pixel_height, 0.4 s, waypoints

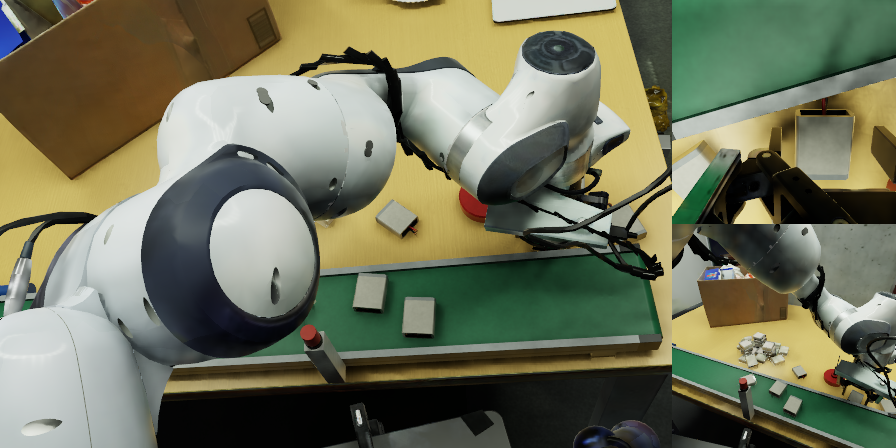R 104 853 473, 0 100 -3, -95 1 30, 68. Camera 871, -19 84 52, 98 22 0

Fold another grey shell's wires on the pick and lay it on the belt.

R548230013503501500501
